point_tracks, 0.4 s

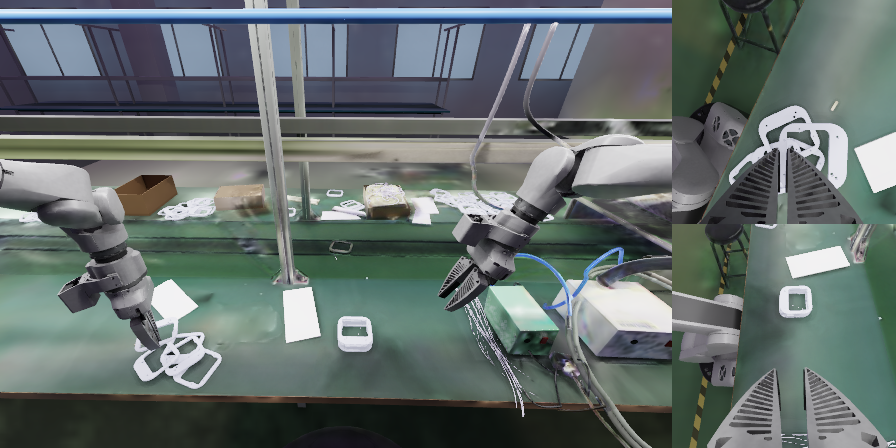R 259 174 627, -41 79 45, -1 -50 87, 33. L -423 275 631, 6 90 44, -43 -38 82, 8. Base. Camera 627, 0 -86 -50
0: (481.9, 261.6, 0.573)
1: (452.3, 308.1, 0.605)
2: (444.0, 291.2, 0.650)
10: (134.3, 302.8, 0.578)
11: (154.9, 338.0, 0.642)
12: (153.5, 346.9, 0.619)
base: (0.000, 0.000, 0.000)

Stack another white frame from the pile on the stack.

0: (481.9, 261.5, 0.573)
1: (452.4, 308.2, 0.604)
2: (444.0, 291.2, 0.650)
10: (152.0, 293.2, 0.582)
11: (170.6, 329.5, 0.645)
12: (171.7, 335.0, 0.630)
base: (0.000, 0.000, -0.001)
